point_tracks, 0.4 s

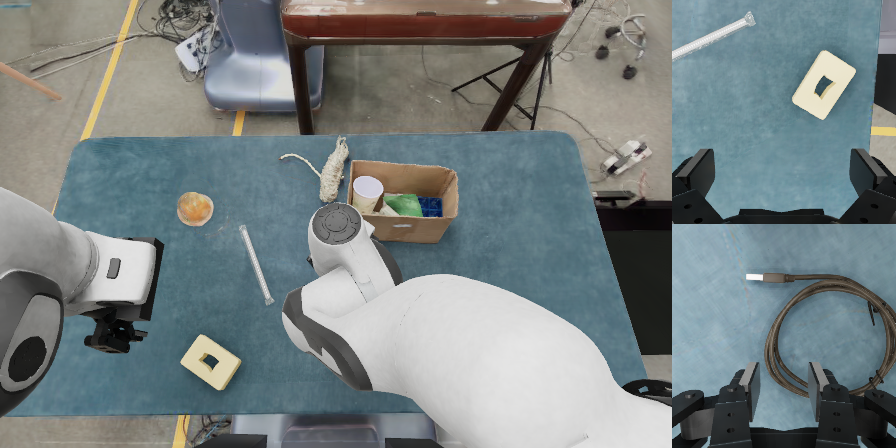R 2 125 810, 0 39 92, 85 49 -21, 32. L -284 116 544, 0 38 92, 0 92 -38, 85. Camera 863, -1 -39 -92
0: (336.7, 265.2, 0.699)
1: (327.0, 274.6, 0.815)
2: (346.8, 286.8, 0.804)
10: (96.2, 283.6, 0.433)
11: (138.1, 339.1, 0.524)
12: (151.9, 268.0, 0.564)

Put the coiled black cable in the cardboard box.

0: (334.2, 265.3, 0.710)
1: (324.9, 274.7, 0.826)
2: (344.6, 286.5, 0.815)
